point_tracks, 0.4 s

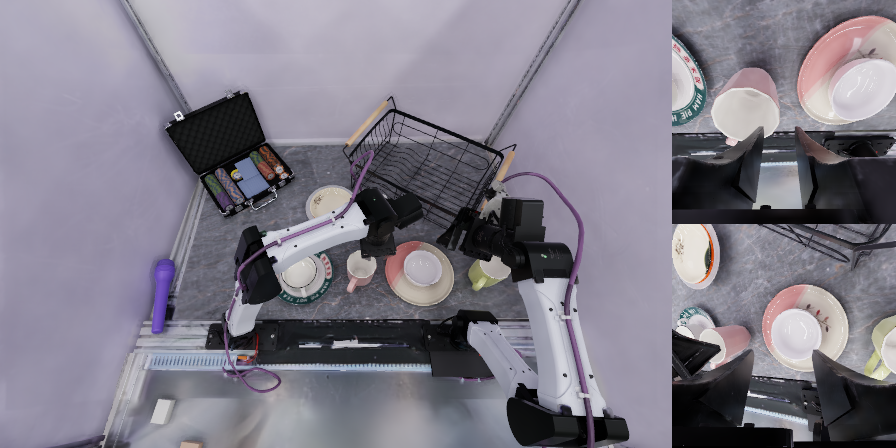R 292 45 700, -20 -18 96, 93 28 25, 64. L 109 82 750, 9 25 96, 99 -10 -6, 31. Camera 851, -3 -49 -87
0: (487.1, 255.9, 0.584)
1: (438.4, 237.3, 0.689)
2: (466.1, 246.2, 0.710)
10: (379.2, 246.7, 0.635)
11: (386.1, 253.6, 0.749)
12: (366.9, 255.5, 0.752)

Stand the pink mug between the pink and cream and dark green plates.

0: (487.1, 255.9, 0.584)
1: (438.2, 237.4, 0.689)
2: (466.2, 246.3, 0.710)
10: (372.5, 239.8, 0.566)
11: (392.5, 243.3, 0.676)
12: (356.5, 248.1, 0.689)
